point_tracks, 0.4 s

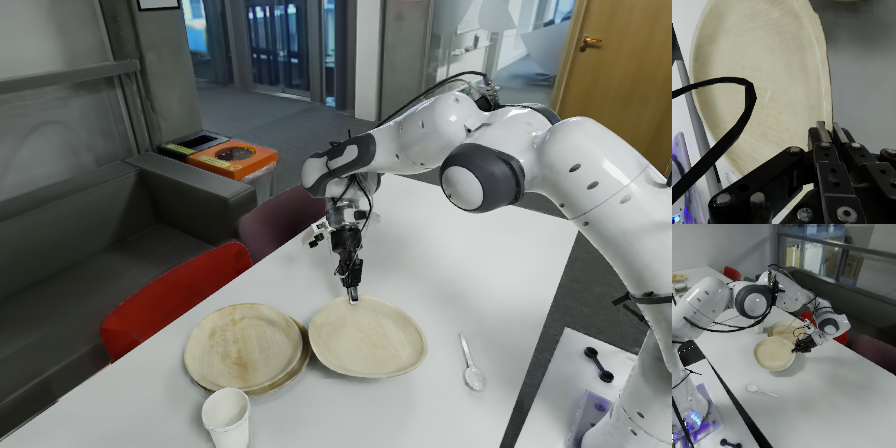R 40 174 974, 10 96 -27, -27 29 92, 5. Camera 727, 0 -86 -51
0: (347.5, 248.5, 1.006)
1: (354.9, 298.2, 0.962)
2: (351.6, 299.6, 0.986)

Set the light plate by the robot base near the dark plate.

0: (347.9, 256.3, 1.024)
1: (340.5, 304.9, 0.976)
2: (339.9, 306.0, 0.996)
